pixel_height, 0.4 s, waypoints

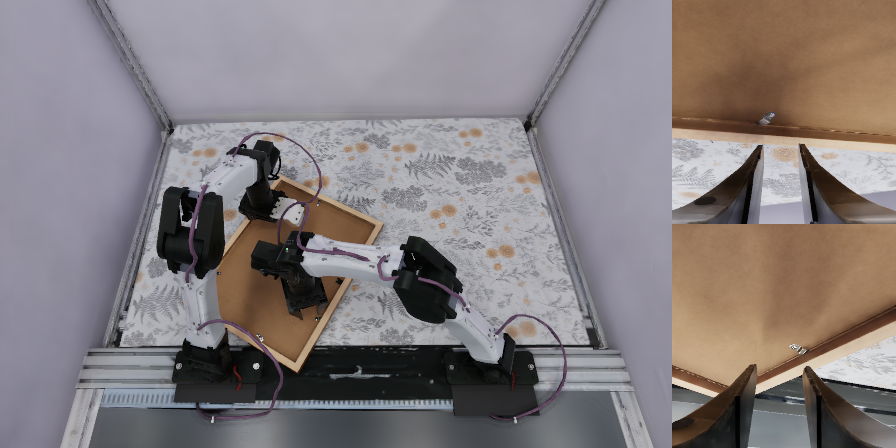R -81 913 280, 0 100 0, 95 0 30, 36. L -234 915 547, -1 100 1, -33 0 -94, 25. Camera 959, -2 87 49, 100 2 0

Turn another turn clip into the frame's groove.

R327304043499558499501 L258213043499521501499
